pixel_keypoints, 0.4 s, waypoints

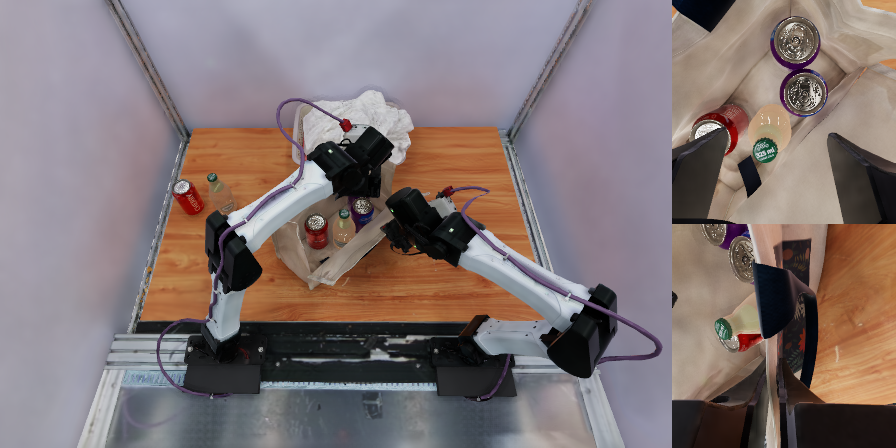R 122 11 875, -12 -20 97, 58 78 23, 5. L 38 -90 903, 6 -17 98, 100 7 -5, 80. Camera 970, -2 -50 -87

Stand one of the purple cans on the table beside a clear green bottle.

R566525500549503501552511499 L526448620545443606505441603
